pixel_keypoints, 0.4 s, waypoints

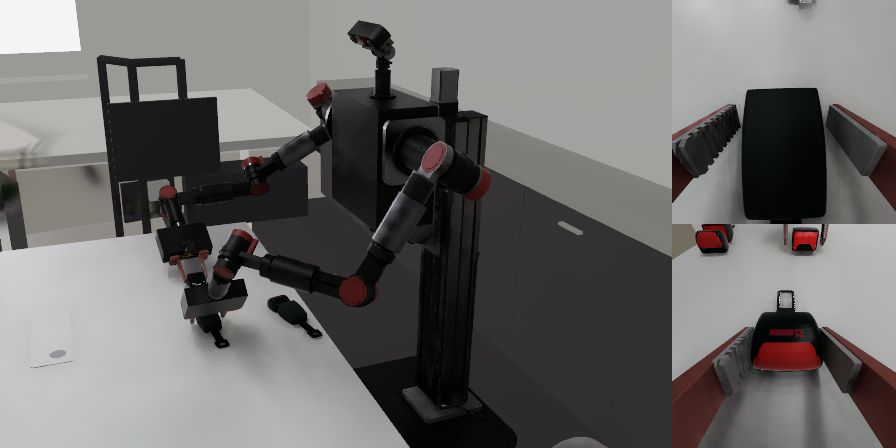R -390 142 2030, 36 79 -49, -90 15 -42, 50. L -316 225 1806, -28 44 85, 92 -14 37, 70. Base. Camera 855, 0 -94 -34

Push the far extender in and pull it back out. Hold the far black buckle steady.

R349522512365571507356574516 L379610501391631501353642500 B500500500
